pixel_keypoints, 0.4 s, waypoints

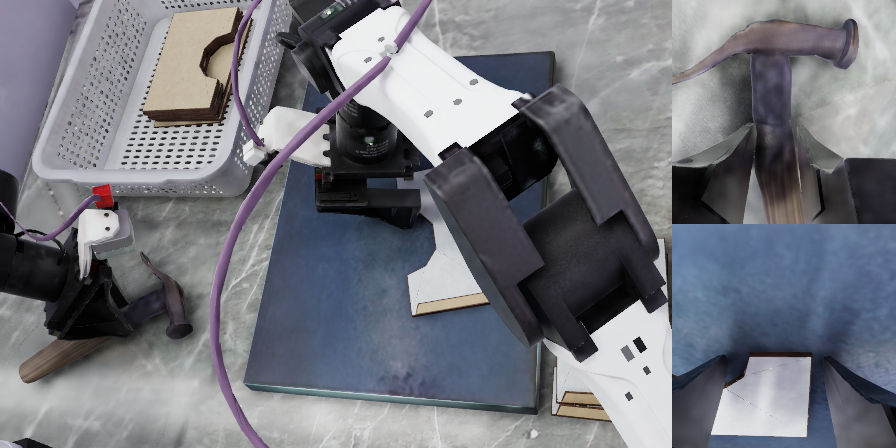R 65 -36 799, 0 51 86, -3 -86 51, 71. L -245 103 856, 76 27 59, 28 68 -68, 30. Camera 717, -30 -45 -84

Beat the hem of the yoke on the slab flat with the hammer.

R570343499564498503559397498 L184600500289645511289626487
